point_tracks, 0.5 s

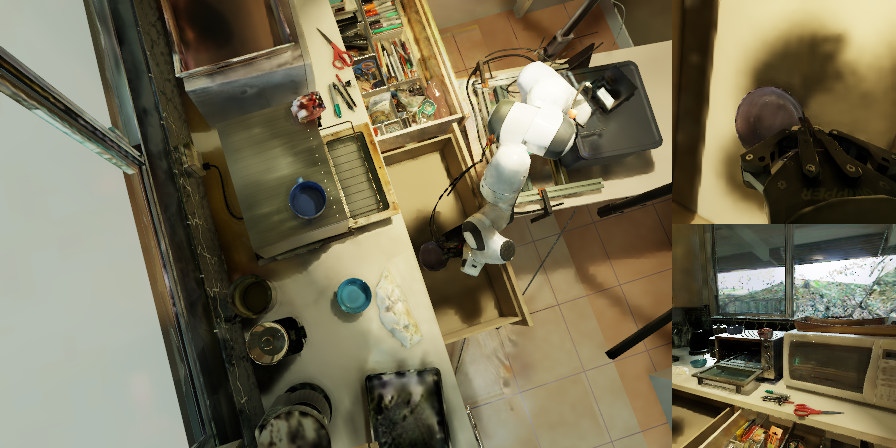R 426 100 1715, -34 4 94, 86 -39 33, 4. Camera 1773, 0 -18 -98
0: (464.6, 250.2, 1.603)
1: (443.2, 251.0, 1.711)
2: (447.9, 248.6, 1.719)

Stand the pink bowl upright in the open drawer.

0: (463.8, 254.3, 1.612)
1: (442.2, 255.5, 1.719)
2: (446.9, 253.1, 1.727)
